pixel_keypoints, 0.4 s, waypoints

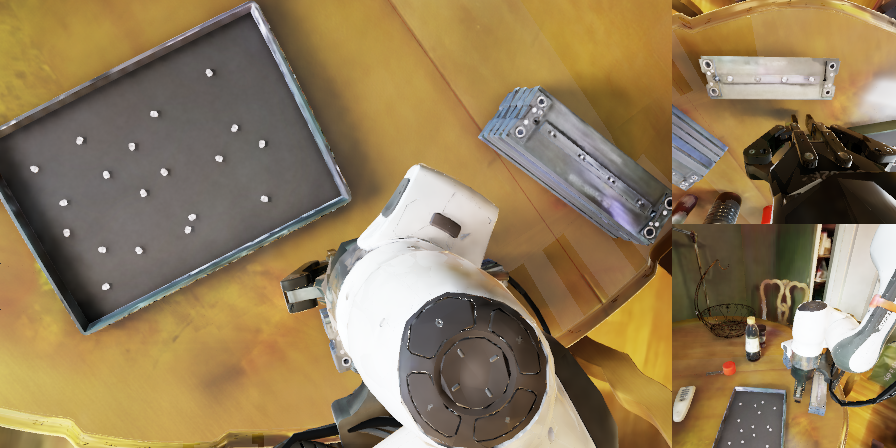R 12 30 673, -14 -10 98, -95 28 -11, 22. Camera 681, 15 9 -98

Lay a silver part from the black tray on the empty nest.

R537576515532536512492554513
